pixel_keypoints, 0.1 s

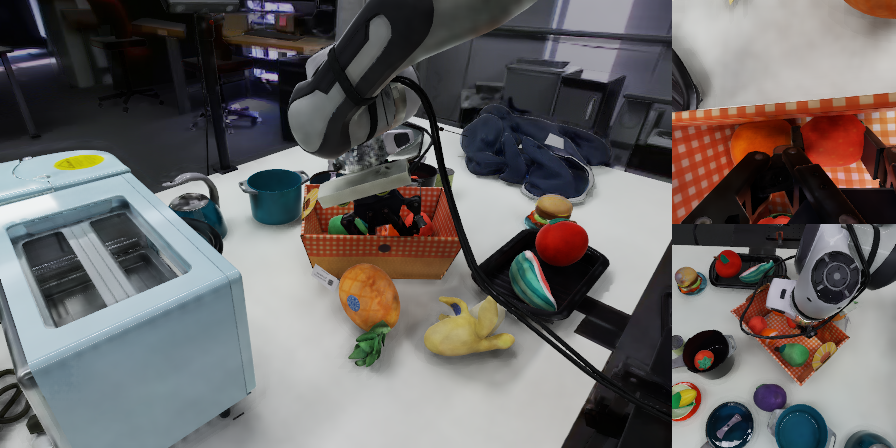R 102 53 720, 34 88 34, -92 23 32, 45. Camera 454, 0 -86 -52

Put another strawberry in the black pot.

R531420488560515497546519479
